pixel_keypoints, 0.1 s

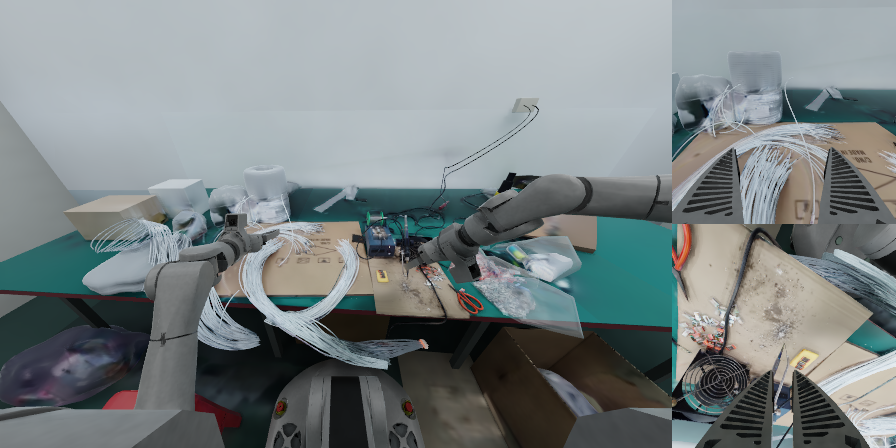R 260 144 653, -24 47 85, -89 24 -38, 24. L -290 31 733, 0 -17 99, 100 -1 0, 118. Base. Camera 573, -1 -86 -50

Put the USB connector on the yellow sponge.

R607543521586556521575565509 L412523500444512500409512500 B500500500
